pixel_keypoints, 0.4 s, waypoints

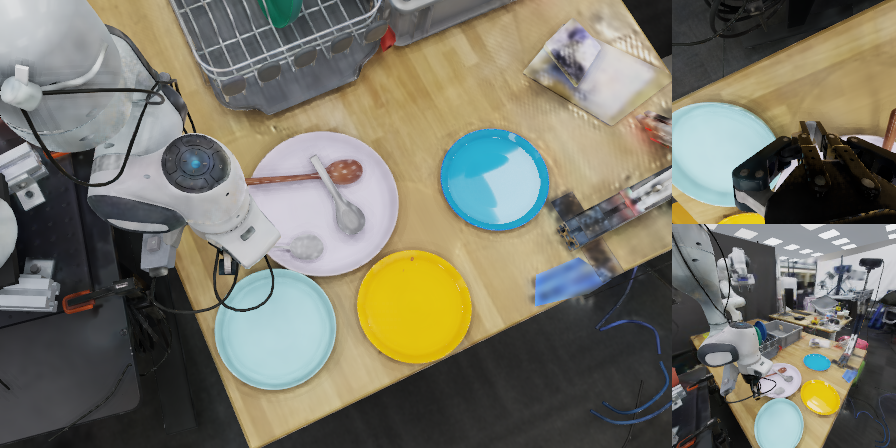R -154 33 1071, 0 29 96, -2 -96 29, 15. Camera 1073, 0 -29 -96

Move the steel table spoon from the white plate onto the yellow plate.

R385493464397538470398519466
